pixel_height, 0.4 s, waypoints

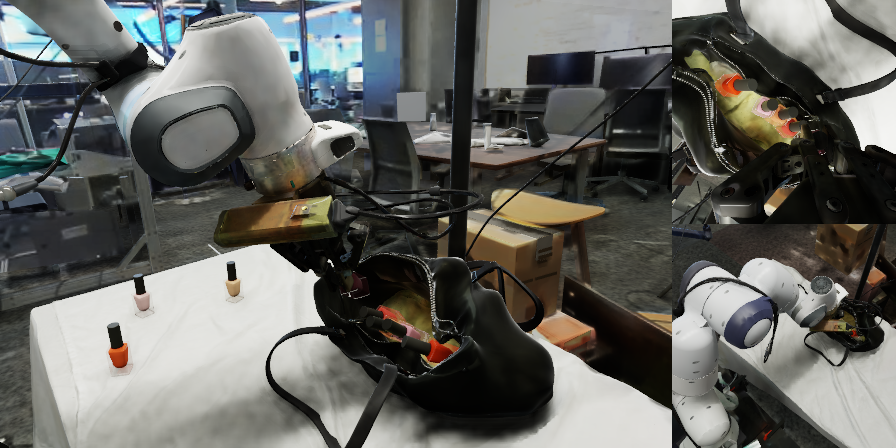R -5 265 569, 30 92 26, -91 19 37, 17. Camera 421, -1 31 95, 100 4 0

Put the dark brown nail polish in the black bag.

R346284151500499499483
